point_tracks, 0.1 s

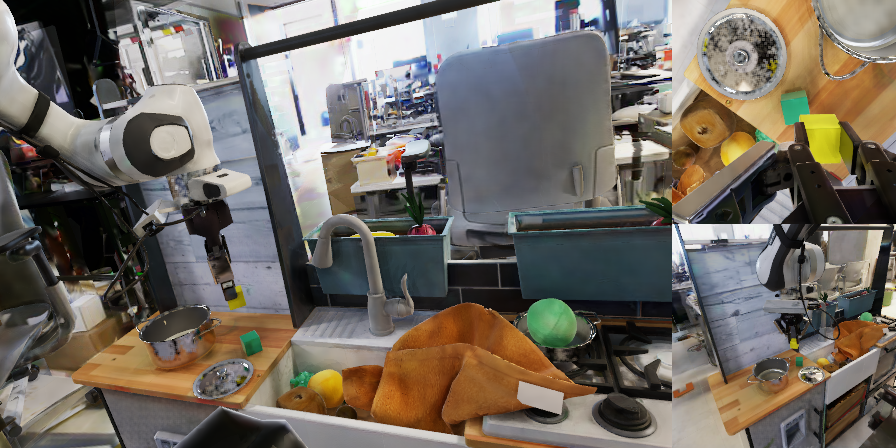R -189 116 750, 20 94 28, -30 -21 93, 29. Camera 420, -18 -94 -30
0: (209.6, 225.7, 0.717)
1: (229.5, 295.0, 0.728)
2: (227.7, 285.1, 0.773)

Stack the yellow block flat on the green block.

0: (215.9, 230.9, 0.703)
1: (236.0, 297.6, 0.730)
2: (233.1, 293.8, 0.747)
